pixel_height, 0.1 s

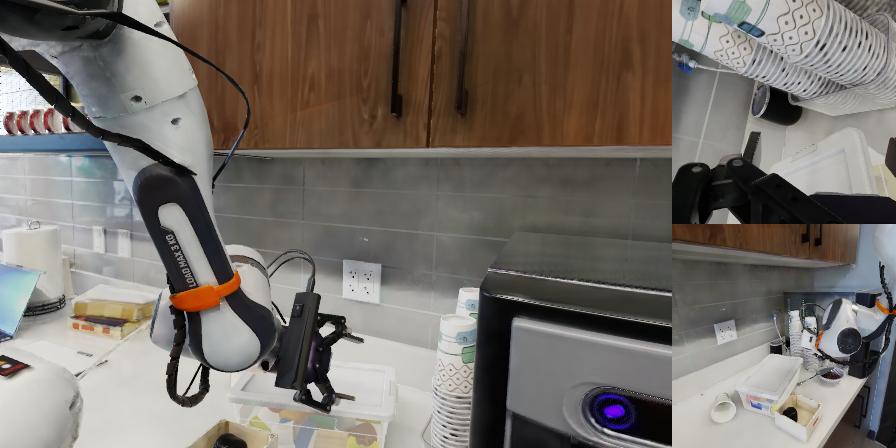R 46 324 661, 85 37 37, -14 84 -52, 89. Camera 545, 0 11 99, 100 -3 0

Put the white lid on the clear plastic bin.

done
